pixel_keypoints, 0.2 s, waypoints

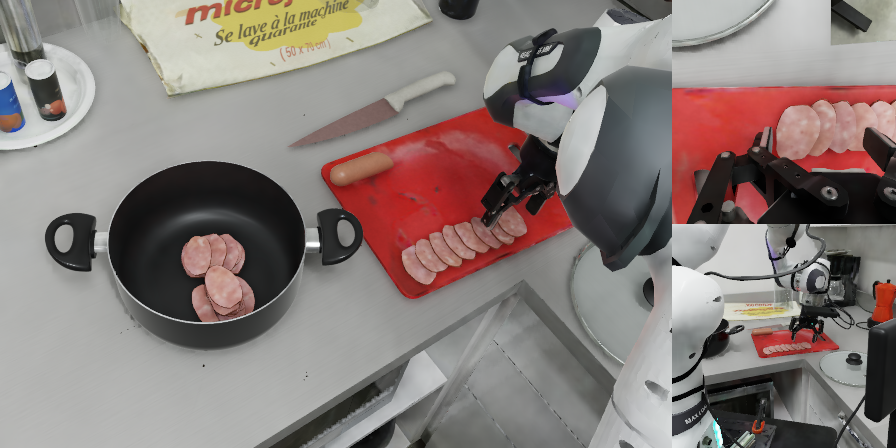R 251 -8 1051, -25 65 72, -83 24 -50, 87. Camera 857, 10 -57 -81

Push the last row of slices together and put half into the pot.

R705414514694483515641511515
